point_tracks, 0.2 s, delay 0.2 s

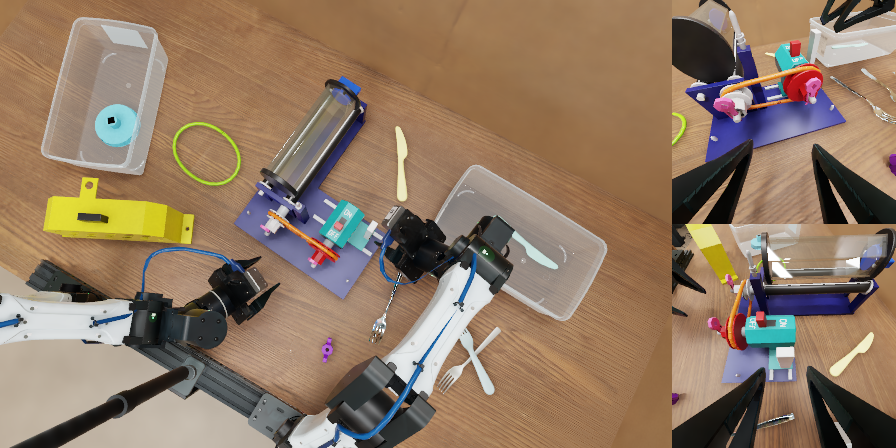R 95 20 821, -61 -32 73, 58 -81 14, 44. L -136 96 850, 68 -44 59, 59 80 -8, 59. Camera 959, 0 -16 -99
0: (437.7, 259.2, 0.734)
1: (377.6, 249.1, 0.817)
2: (397.0, 221.1, 0.826)
10: (212.4, 308.7, 0.779)
11: (277.0, 290.9, 0.846)
12: (253.2, 257.6, 0.853)

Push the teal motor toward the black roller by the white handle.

0: (437.7, 259.3, 0.734)
1: (377.4, 249.3, 0.817)
2: (397.1, 221.0, 0.826)
10: (217.5, 310.4, 0.795)
11: (281.0, 290.2, 0.858)
12: (255.6, 258.3, 0.867)
